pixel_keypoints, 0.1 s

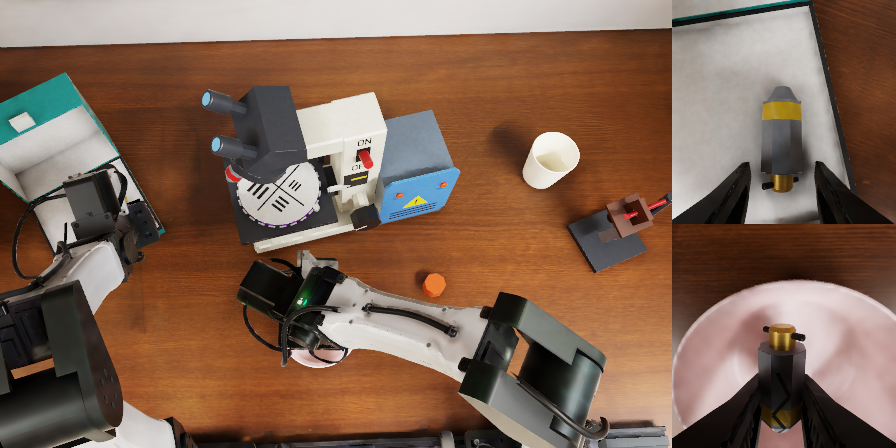R -33 161 850, -5 28 96, 100 3 4, 24. L -343 -2 913, -24 -18 95, 92 -37 16, 42. Camera 888, 1 -37 -93

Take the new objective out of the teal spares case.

R484649508472663507495663506 L281514508309483506275501507
